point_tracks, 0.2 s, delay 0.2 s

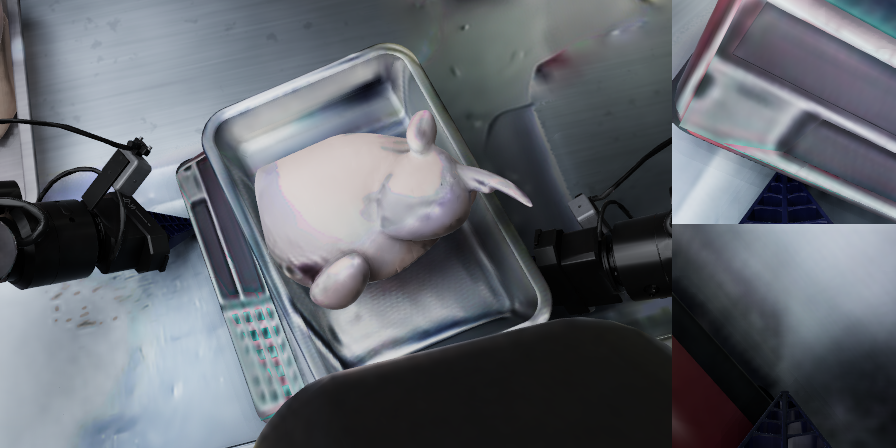R 195 81 764, -74 18 65, 58 65 49, 0. L -181 1 791, 67 -14 73, 66 57 -49, 0. Camera 767, 0 -30 -95
0: (588.1, 277.1, 0.686)
1: (487.7, 284.2, 0.759)
2: (495.1, 293.8, 0.768)
10: (109.3, 239.5, 0.703)
11: (200.6, 228.9, 0.786)
12: (192.1, 220.1, 0.796)

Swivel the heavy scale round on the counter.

0: (577.0, 306.8, 0.672)
1: (474.9, 306.4, 0.744)
2: (481.8, 316.6, 0.753)
10: (121.5, 208.8, 0.707)
11: (212.9, 200.4, 0.786)
12: (204.6, 191.9, 0.796)
